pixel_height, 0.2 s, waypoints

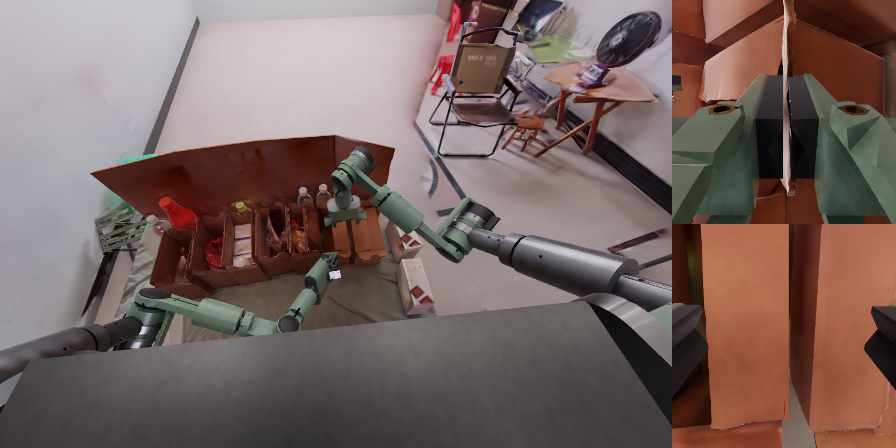R 34 729 471, 7 96 25, 99 -10 11, 73. L -9 760 346, 32 53 78, 14 79 -59, 2. Base. Head -6 57. Camera 926, 0 84 54, 100 1 0

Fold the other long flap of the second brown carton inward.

R340224203500500500502 L335257169500500500498 B500500500 E500499
